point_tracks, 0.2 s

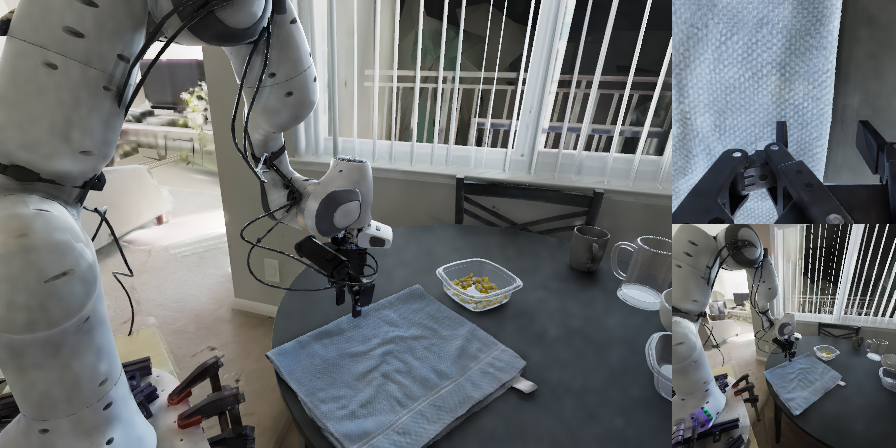R 28 188 919, 0 91 41, -61 -33 72, 52. Camera 594, 0 -91 -41
0: (348.9, 260.7, 0.869)
1: (358.6, 314.8, 0.893)
2: (338.5, 299.7, 0.945)

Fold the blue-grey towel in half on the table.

0: (348.6, 264.2, 0.875)
1: (357.9, 318.0, 0.898)
2: (338.1, 302.9, 0.950)
